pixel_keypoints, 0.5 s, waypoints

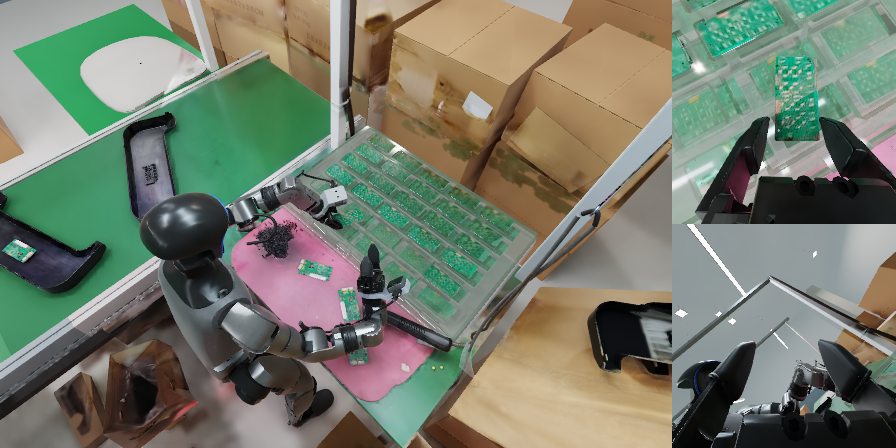R 79 69 883, -7 -95 -30, 30 -31 90, 67. L 5 -15 1127, 56 33 76, 27 79 -54, 55. Camera 1000, 0 -56 -83

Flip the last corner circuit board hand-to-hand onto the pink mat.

R536611498528555495537532503 L477470499504503503499480496
